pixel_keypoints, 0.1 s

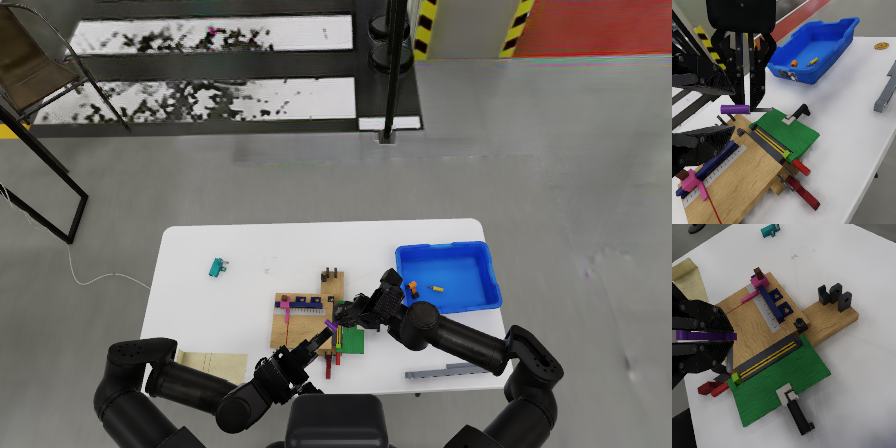R 13 278 1192, -45 36 82, 72 69 10, 10. L -34 304 1117, 42 -18 89, -66 62 43, 36. Camera 1339, -2 -49 -87

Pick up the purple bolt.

R525631500502639500507646500 L468693506482672507496654504
